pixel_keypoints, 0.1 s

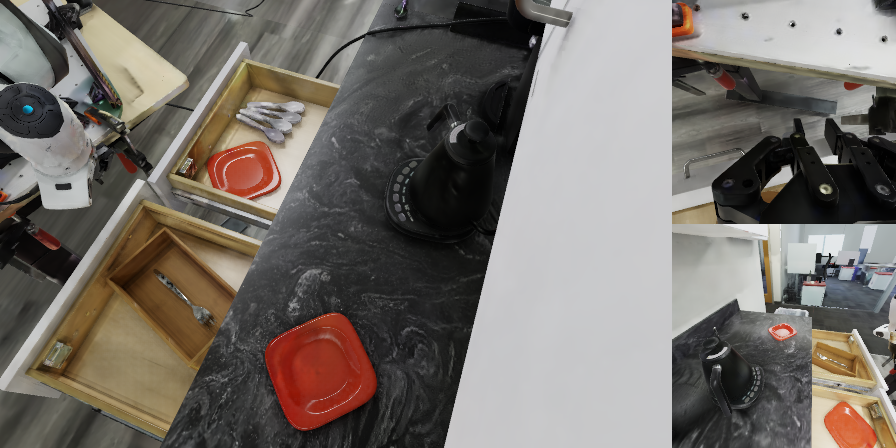R -481 -76 844, -31 18 93, 56 -76 33, 29. Camera 714, -1 -45 -90

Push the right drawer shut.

R266429573268468564288439564
